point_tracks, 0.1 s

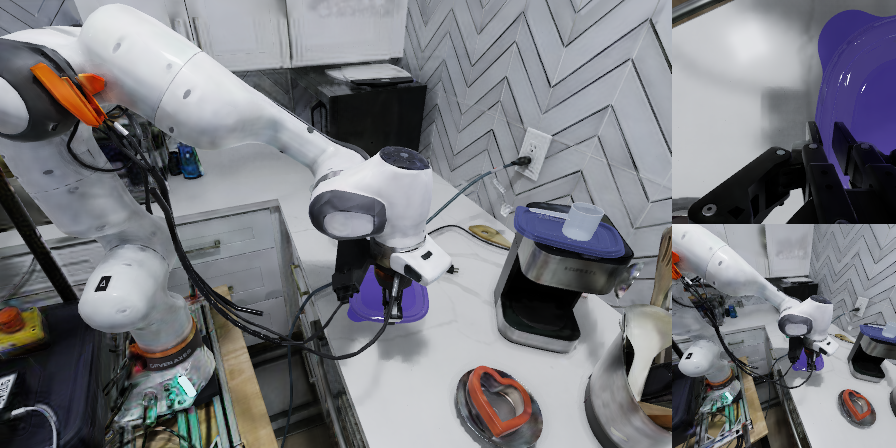R 106 183 654, 3 80 59, 8 -59 80, 16. Camera 602, -2 -82 -57
0: (394.0, 272.8, 0.583)
1: (389.9, 323.6, 0.639)
2: (389.0, 308.9, 0.668)

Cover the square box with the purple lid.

0: (392.9, 268.2, 0.569)
1: (388.3, 318.1, 0.630)
2: (387.6, 309.7, 0.647)
